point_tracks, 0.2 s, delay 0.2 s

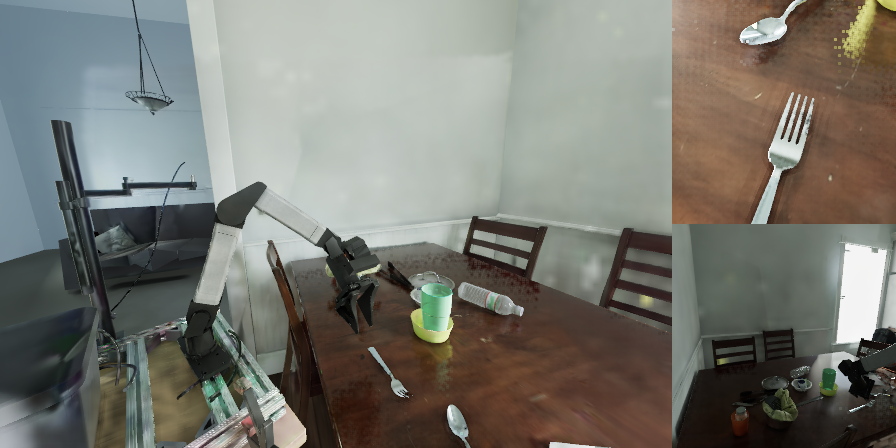R 69 266 610, 47 74 -48, -80 12 -59, 46. Camera 482, -4 -98 -20
0: (340.4, 285.8, 0.668)
1: (371.2, 320.8, 0.630)
2: (353.0, 330.3, 0.591)

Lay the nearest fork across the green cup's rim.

0: (357.9, 301.0, 0.660)
1: (385.4, 342.5, 0.600)
2: (362.5, 349.5, 0.578)
